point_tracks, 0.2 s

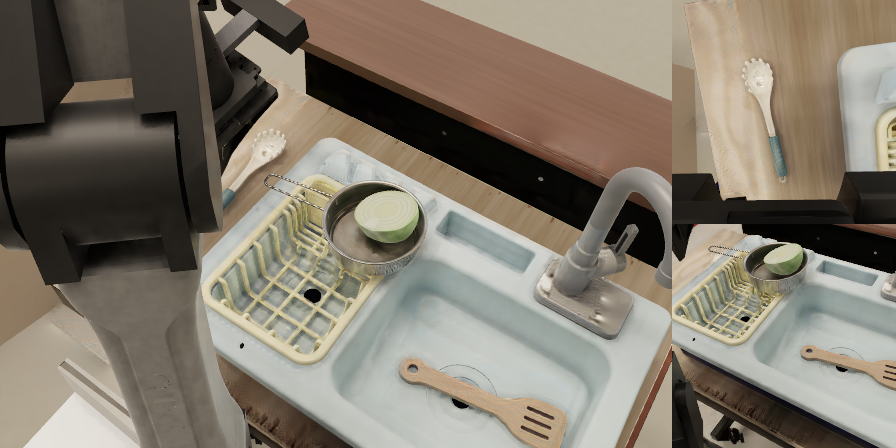R -139 -58 695, 13 41 90, 74 57 -36, 34. Camera 629, 0 -59 -80
0: (157.5, 100.6, 0.587)
1: (183.2, 153.3, 0.705)
2: (218.2, 181.9, 0.685)

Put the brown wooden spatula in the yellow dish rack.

0: (156.4, 107.2, 0.527)
1: (210.4, 163.6, 0.644)
2: (233.8, 202.0, 0.616)
